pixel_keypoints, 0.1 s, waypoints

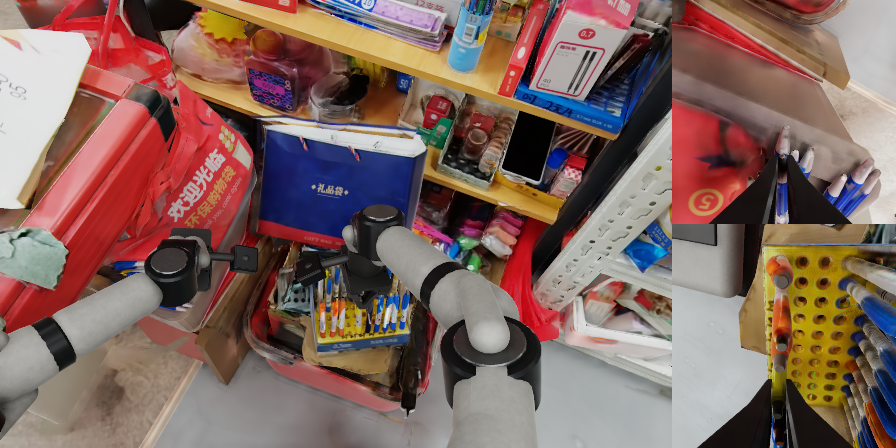R 45 132 977, -1 75 66, -16 -65 74, 8. L -246 85 1003, -11 33 94, 1 94 -33, 6. Camera 970, 2 -49 -87

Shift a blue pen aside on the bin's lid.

R529540500527623502525608497 L349540489359578491360561490
